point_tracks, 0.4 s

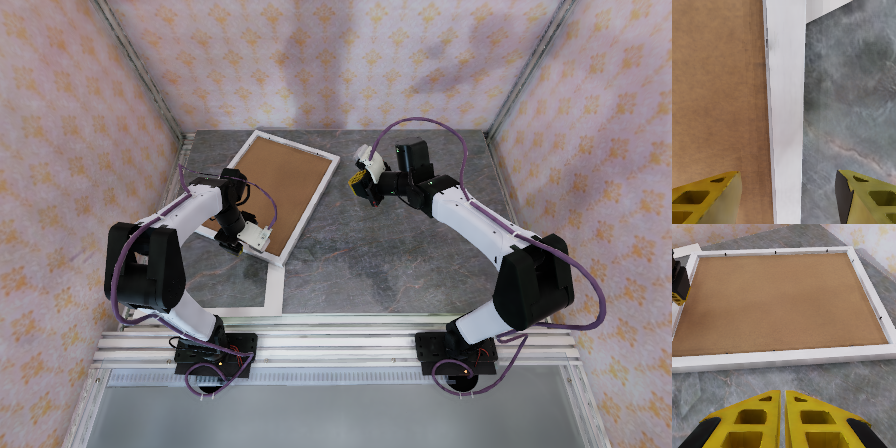R 44 -105 788, -77 -10 63, 46 -77 44, 0. L -262 51 876, 3 51 86, -40 79 -46, 48. Camera 852, 0 -49 -87
0: (395.1, 184.0, 0.712)
1: (351.5, 185.8, 0.783)
2: (354.9, 180.3, 0.792)
10: (230.6, 219.9, 0.773)
11: (237.6, 251.8, 0.861)
12: (250.4, 232.3, 0.892)

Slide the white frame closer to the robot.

0: (395.1, 184.0, 0.712)
1: (351.5, 185.8, 0.783)
2: (354.9, 180.2, 0.792)
10: (234.8, 226.2, 0.797)
11: (241.1, 256.4, 0.885)
12: (253.4, 236.8, 0.917)
